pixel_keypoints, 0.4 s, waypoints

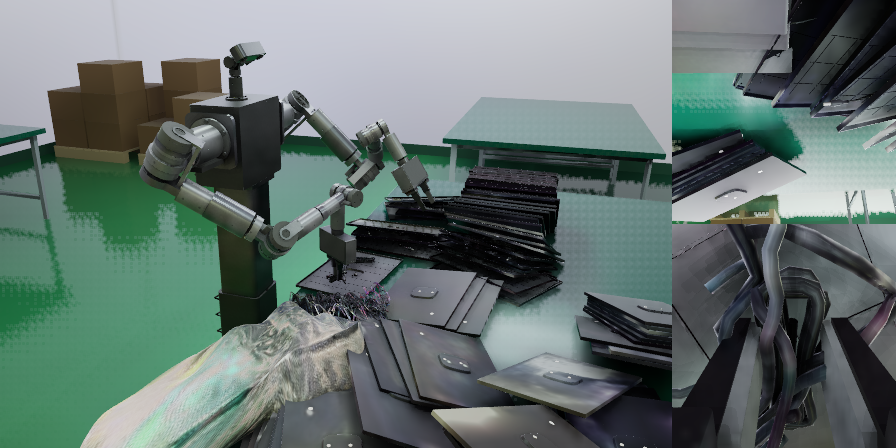R 5 175 2016, 0 93 37, 58 30 -75, 15. L 310 -70 2007, 51 86 7, 45 -33 83, 80. Camera 905, 0 -94 -34

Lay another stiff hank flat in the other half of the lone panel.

R503528511501574507506577511 L573424500595464498587475502
